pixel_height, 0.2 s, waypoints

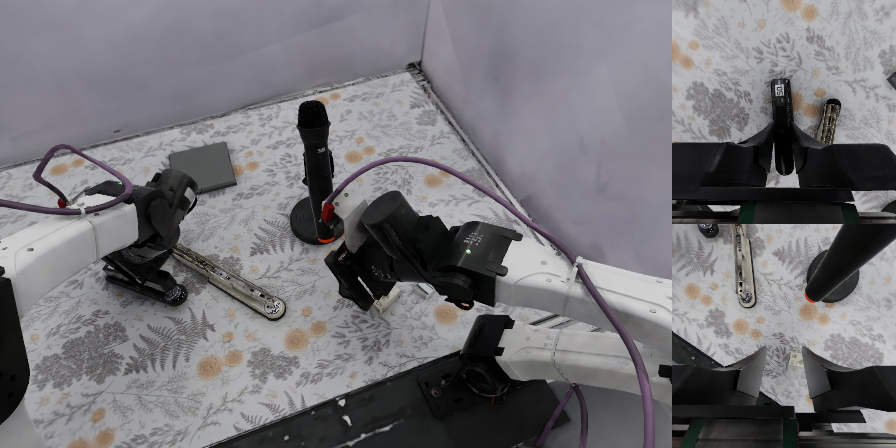R 21 628 344, -60 69 42, 57 0 82, 55. L -346 666 378, -64 73 23, 42 8 91, 27. Camera 729, -1 82 58, 100 1 0

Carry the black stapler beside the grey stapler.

R354276101500500500501 L139268095512500509473
